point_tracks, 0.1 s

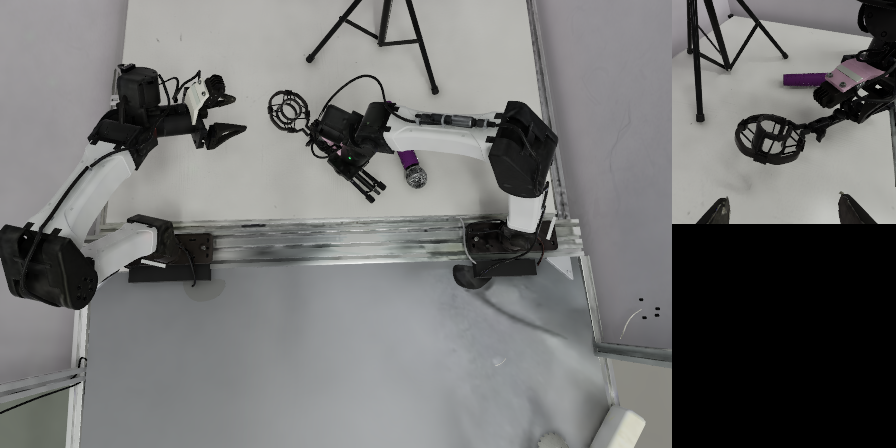R 21 -138 965, -20 12 97, -64 73 -22, 39. L -207 -224 849, 83 -23 51, 38 90 -21, 68. Camera 990, 0 -22 -98
0: (358.1, 149.1, 0.848)
1: (353.0, 155.5, 0.971)
2: (336.7, 173.5, 0.958)
10: (174.0, 120.2, 0.789)
11: (241.5, 132.7, 0.840)
12: (227.7, 96.4, 0.859)

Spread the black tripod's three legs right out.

0: (360.9, 136.5, 0.822)
1: (336.8, 147.9, 0.933)
2: (332.1, 154.4, 0.926)
10: (174.0, 120.3, 0.789)
11: (241.5, 132.7, 0.840)
12: (227.7, 96.7, 0.859)
